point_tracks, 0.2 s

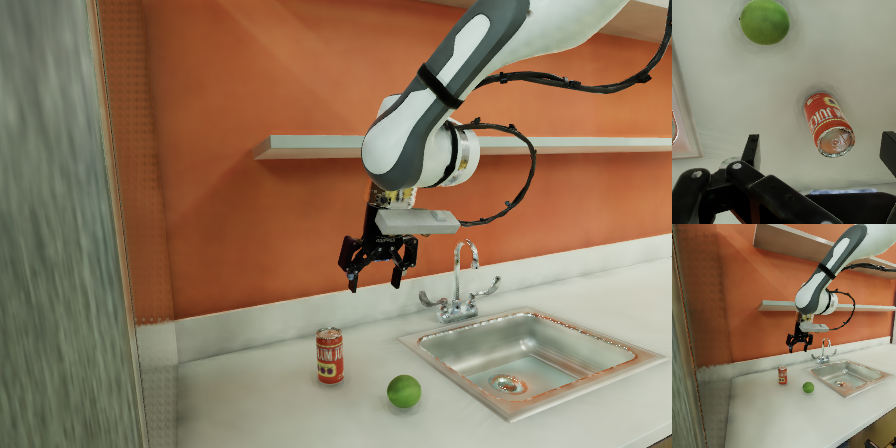R 71 123 691, -11 95 30, -92 2 -40, 84. Camera 434, -4 -99 -14
0: (383.8, 229.1, 0.655)
1: (397.6, 287.0, 0.712)
2: (349.1, 292.1, 0.671)

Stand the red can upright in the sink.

0: (349.5, 248.0, 0.692)
1: (365.4, 296.4, 0.762)
2: (318.1, 303.9, 0.723)
